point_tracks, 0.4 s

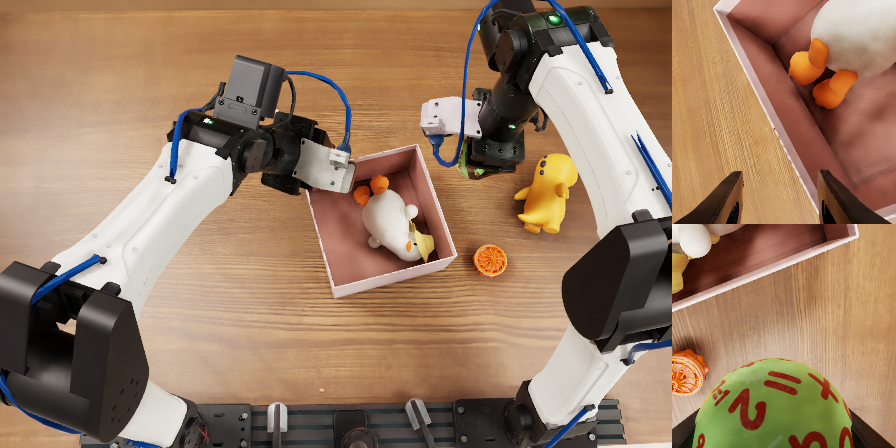R 205 -98 704, -5 34 94, 11 -93 34, 56. L -18 -96 714, 56 -2 83, -25 95 19, 38. Camera 785, 1 -31 -95
0: (508.0, 110.4, 0.591)
1: (476.3, 180.2, 0.691)
2: (476.9, 133.9, 0.717)
10: (269.0, 150.6, 0.615)
11: (319.1, 178.1, 0.720)
12: (328.6, 140.1, 0.709)

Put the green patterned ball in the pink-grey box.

0: (465.0, 131.0, 0.560)
1: (432.4, 187.0, 0.665)
2: (429.8, 163.8, 0.677)
10: (241.5, 158.8, 0.617)
11: (303.8, 175.7, 0.716)
12: (302.5, 136.1, 0.707)
